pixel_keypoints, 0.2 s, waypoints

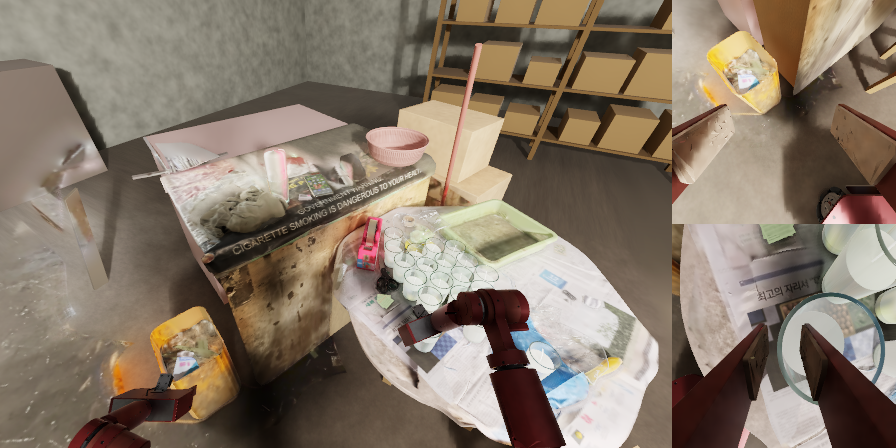R 215 278 756, -6 47 88, 93 -29 21, 22. L -408 429 747, -1 27 96, 100 2 1, 74. Base. Camera 762, 1 -79 -61

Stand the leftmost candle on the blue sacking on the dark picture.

R598648500574665499590654501 L314772500360749500326748500
